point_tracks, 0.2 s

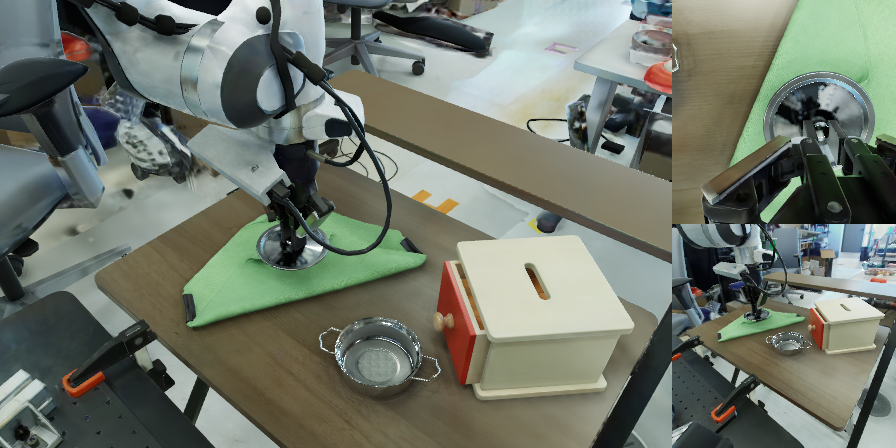R -58 17 762, -1 77 64, -71 -46 54, 17. Camera 557, 0 -77 -63
0: (289.3, 161.6, 0.686)
1: (302.6, 242.8, 0.752)
2: (284.3, 229.9, 0.772)

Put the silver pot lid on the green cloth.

0: (291.8, 161.7, 0.707)
1: (301.0, 238.5, 0.777)
2: (291.5, 231.9, 0.788)
